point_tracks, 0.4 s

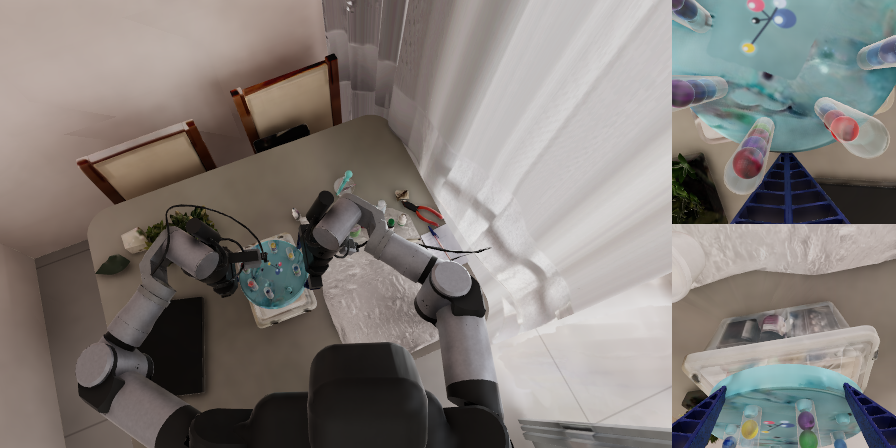R -89 113 1212, -29 42 86, 20 91 -37, 103. L -262 147 1201, 22 32 92, 21 91 -36, 2. Camera 1330, -2 -37 -93
0: (313.8, 249.8, 1.108)
1: (298.9, 244.9, 1.235)
2: (306.8, 288.4, 1.189)
10: (215.9, 269.6, 1.090)
11: (237.7, 283.6, 1.197)
12: (236.6, 275.8, 1.205)

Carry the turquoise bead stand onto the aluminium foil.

0: (319.1, 253.9, 1.100)
1: (303.0, 247.6, 1.225)
2: (309.5, 291.9, 1.180)
10: (227.7, 268.6, 1.089)
11: (249.3, 282.3, 1.196)
12: (248.5, 274.7, 1.203)
